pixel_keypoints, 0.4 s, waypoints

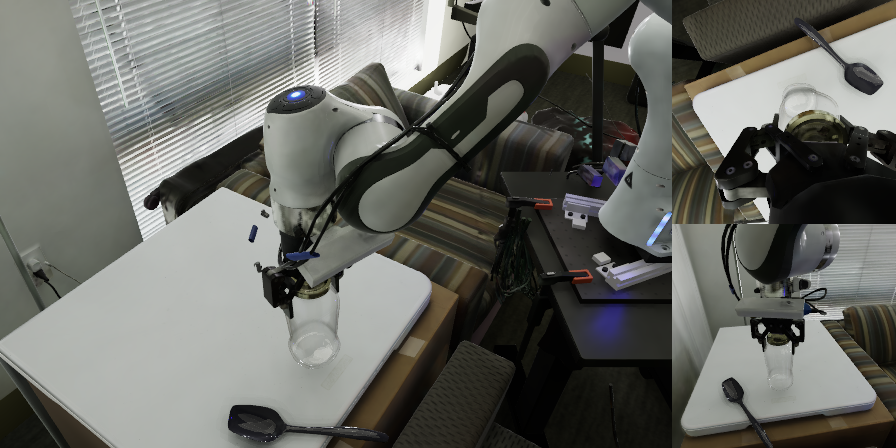R -38 122 807, 2 78 63, -80 39 -45, 81. Camera 760, 0 -77 -63

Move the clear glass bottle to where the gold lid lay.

R482552492499622483467649504
